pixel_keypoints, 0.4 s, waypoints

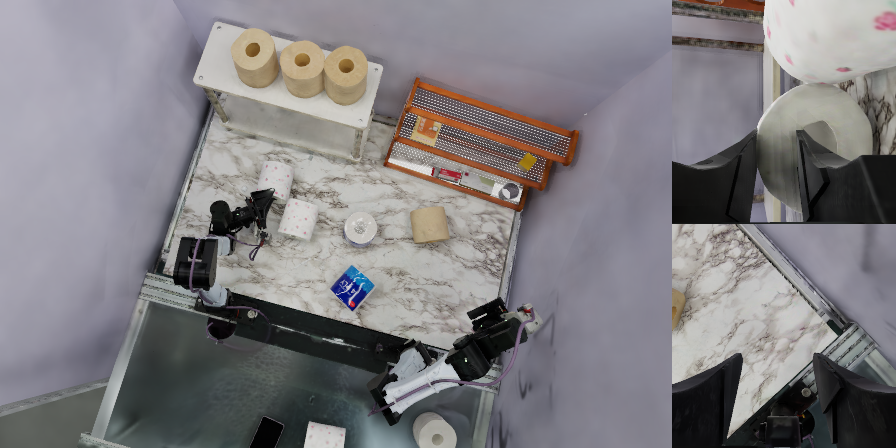R 415 256 1196, 58 -23 78, 53 84 -15, 68. L -206 -93 1469, 91 -36 21, -6 39 92, 33. Camera 1522, 0 -18 -98

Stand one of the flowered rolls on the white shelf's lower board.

R640673500645621500666668499 L397469451435451441433447461
